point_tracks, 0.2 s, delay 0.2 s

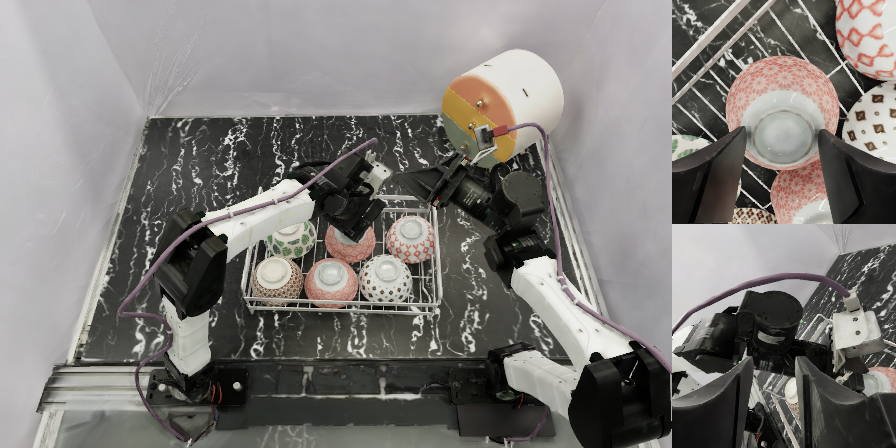R 121 -87 794, -77 -59 25, 37 -9 93, 35. L 35 2 992, 37 12 92, 73 58 -37, 57. Camera 960, -2 -52 -85
0: (461.7, 214.5, 0.764)
1: (400.9, 174.7, 0.768)
2: (408.0, 175.0, 0.819)
10: (330.9, 217.7, 0.881)
11: (364.7, 235.2, 0.978)
12: (339.0, 215.1, 1.006)

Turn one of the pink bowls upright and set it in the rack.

0: (461.7, 214.5, 0.764)
1: (401.0, 174.7, 0.768)
2: (408.0, 175.0, 0.819)
10: (331.0, 217.2, 0.880)
11: (361.3, 231.9, 0.980)
12: (342.6, 217.2, 1.001)
